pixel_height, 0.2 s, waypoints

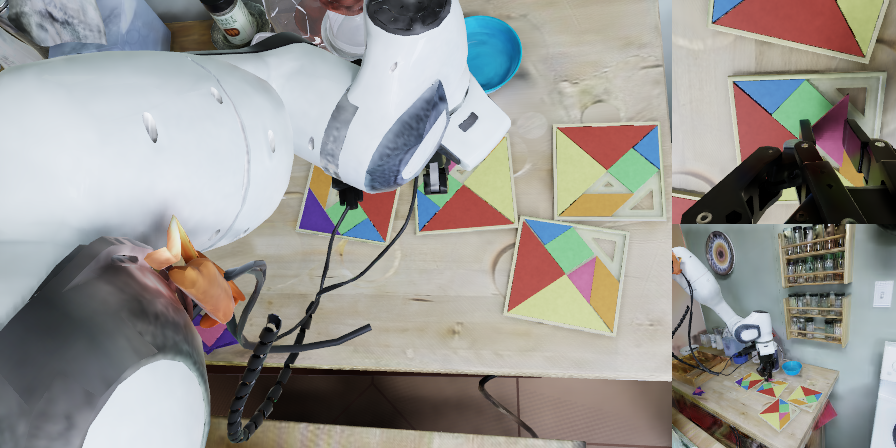R -57 808 327, -1 100 -1, 2 1 100, 28. Camera 856, -22 93 30, 97 23 0

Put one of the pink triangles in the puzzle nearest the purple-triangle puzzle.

R452163040501497498490
